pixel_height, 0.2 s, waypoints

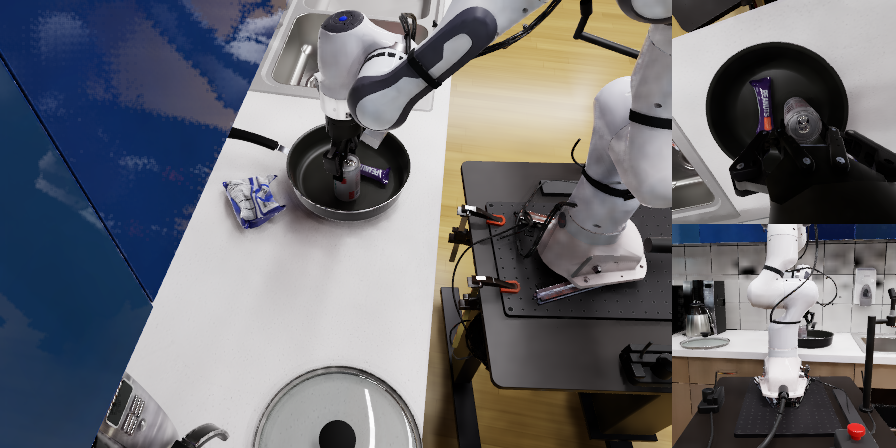R 17 809 753, 3 100 -1, -44 1 -90, 58. Camera 898, 0 80 60, 100 0 0

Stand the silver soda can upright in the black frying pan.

R338165091501496503467
